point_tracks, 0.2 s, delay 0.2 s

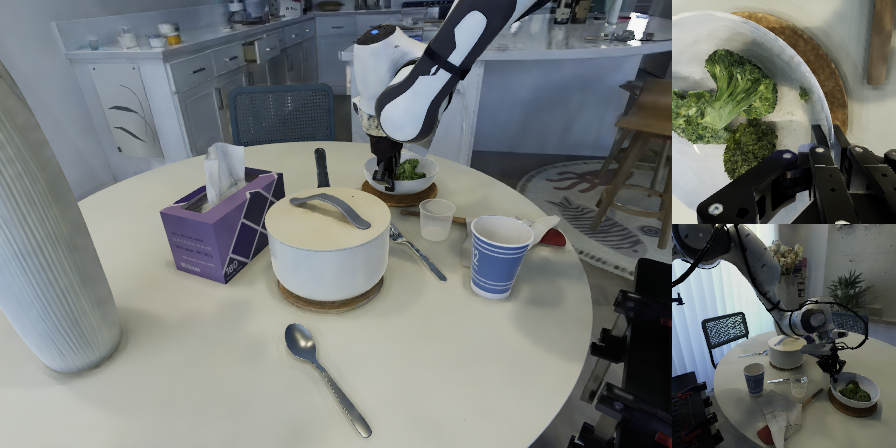R 124 -89 891, 18 64 75, -38 74 -55, 10. Camera 435, -3 -86 -51
0: (386.1, 143.1, 0.802)
1: (392.4, 180.6, 0.899)
2: (388.4, 189.5, 0.883)

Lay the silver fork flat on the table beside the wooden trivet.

0: (385.6, 144.5, 0.803)
1: (393.3, 178.3, 0.907)
2: (386.1, 194.6, 0.878)
